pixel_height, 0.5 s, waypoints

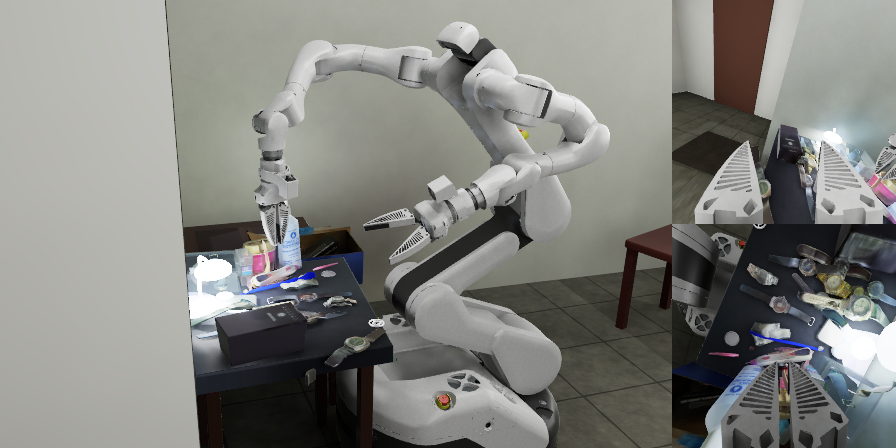R -168 739 1894, 2 100 0, -79 1 -61, 16. L 103 616 1559, -89 33 -31, -41 -29 87, 119. Camera 877, 0 34 94, 100 0 0

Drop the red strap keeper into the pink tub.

R262230148499503501497
